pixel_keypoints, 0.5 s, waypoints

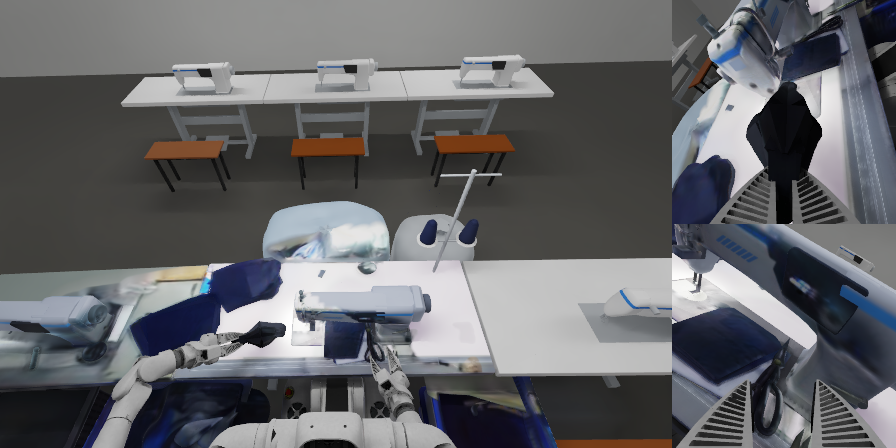R 171 500 1159, -16 -31 94, 81 -59 -6, 63. L -360 443 1184, 62 2 78, 16 97 -15, 12. Camera 1319, -2 -66 -75

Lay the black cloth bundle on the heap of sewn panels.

R558730509543699511560693511 L376660535403649539401643539
